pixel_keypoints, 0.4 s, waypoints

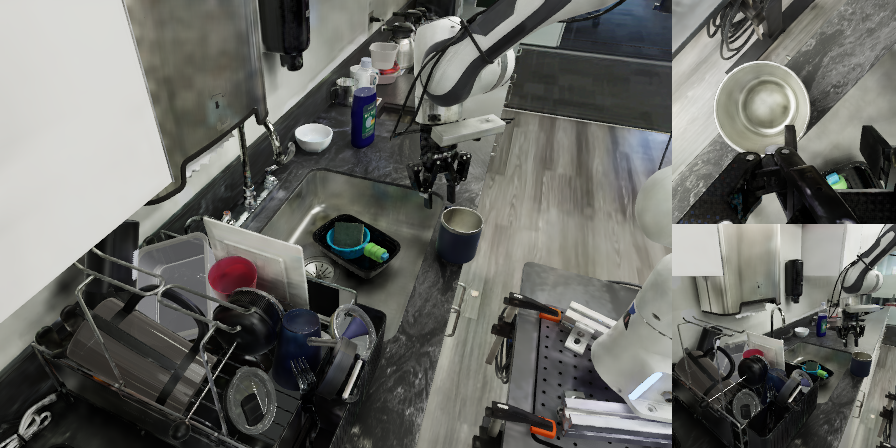R 217 -49 935, 11 90 41, -93 25 -28, 51. Camera 705, 0 -77 -63

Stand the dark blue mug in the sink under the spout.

R614383489624465485598470495
